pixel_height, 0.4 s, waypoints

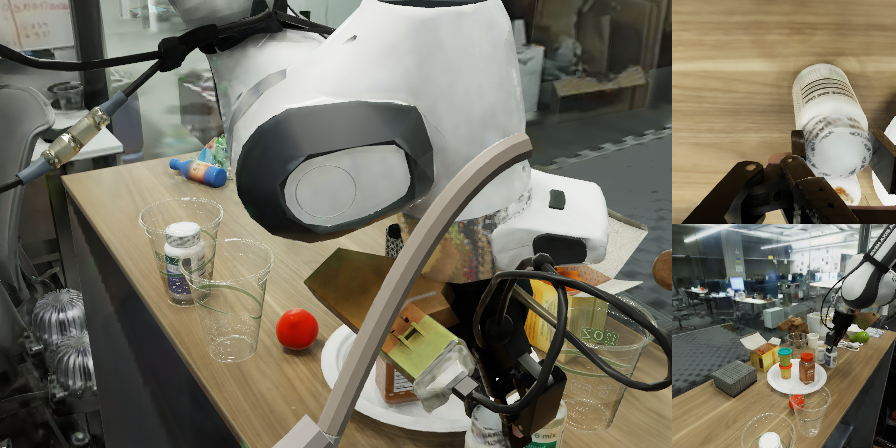R 125 392 482, 21 97 12, -50 0 87, 39. Camera 472, 0 42 91, 100 0 0

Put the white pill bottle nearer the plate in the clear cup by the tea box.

R501371127500500500462
